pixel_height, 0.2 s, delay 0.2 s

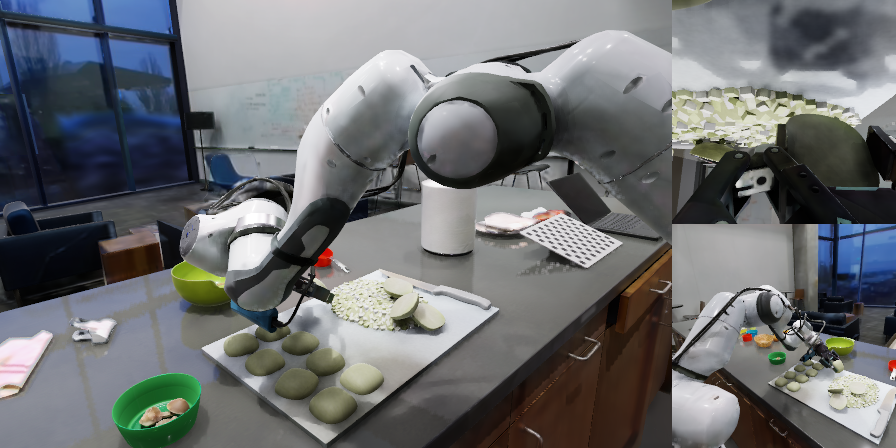R -51 377 822, 58 59 57, -69 -1 72, 62. Camera 429, -1 26 97, 100 4 0

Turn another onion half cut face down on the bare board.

R319301034499499499486
